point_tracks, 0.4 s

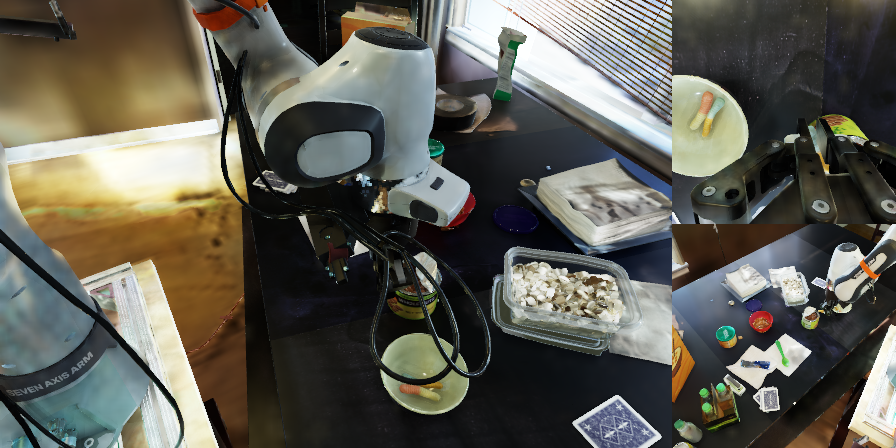R 72 91 587, 5 76 64, -21 -62 75, 12. Camera 553, -3 -77 -64
0: (387.9, 223.9, 0.509)
1: (388.8, 295.4, 0.574)
2: (382.0, 278.9, 0.599)

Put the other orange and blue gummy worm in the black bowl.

0: (409.7, 266.9, 0.449)
1: (405.2, 337.7, 0.518)
2: (399.8, 325.0, 0.534)
